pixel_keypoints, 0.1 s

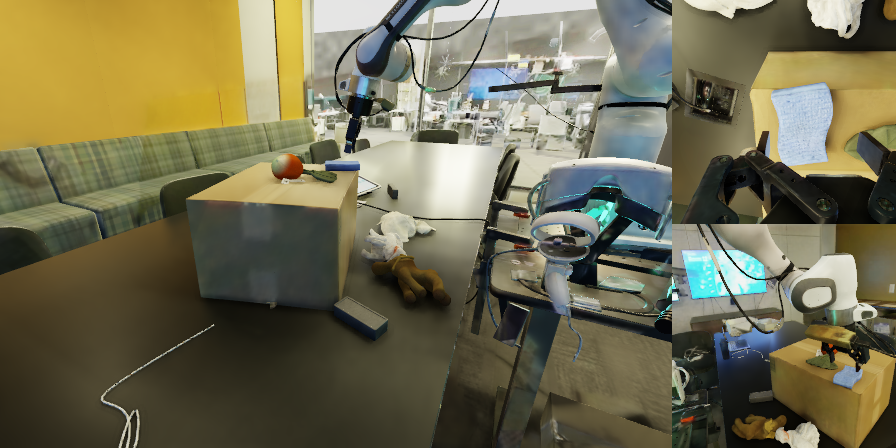R 42 -233 1019, -21 90 38, -16 36 -92, 85. Camera 483, 0 -93 -37

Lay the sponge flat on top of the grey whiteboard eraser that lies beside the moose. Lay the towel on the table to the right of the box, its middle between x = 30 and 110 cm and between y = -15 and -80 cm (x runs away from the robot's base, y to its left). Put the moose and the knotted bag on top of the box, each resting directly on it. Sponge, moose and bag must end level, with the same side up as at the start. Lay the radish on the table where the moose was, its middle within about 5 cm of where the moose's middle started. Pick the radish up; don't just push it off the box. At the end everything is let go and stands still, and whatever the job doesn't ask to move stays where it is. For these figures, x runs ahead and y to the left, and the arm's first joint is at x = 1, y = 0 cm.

R517337507511390503507397513
